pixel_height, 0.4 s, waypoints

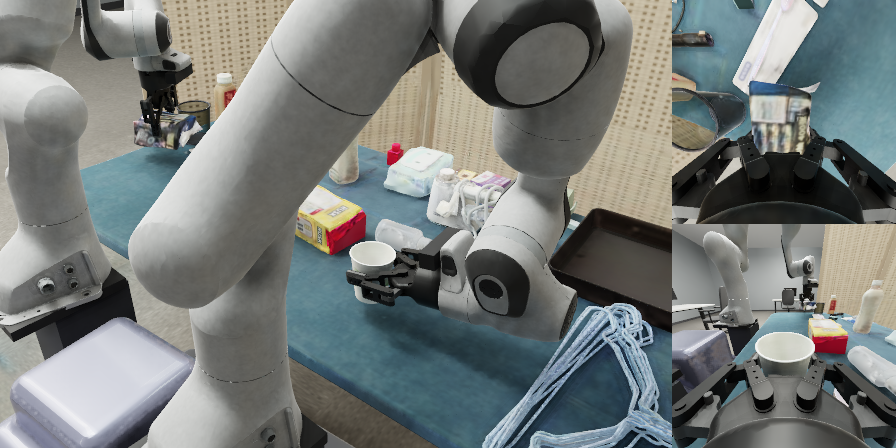R 54 568 803, -79 17 59, 60 1 80, 65. L -432 566 1409, 1 100 1, -23 1 -97, 65. Camera 653, 0 52 86, 100 -1 0

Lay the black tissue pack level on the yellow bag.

R367267084500500500499 L161118116498499502460
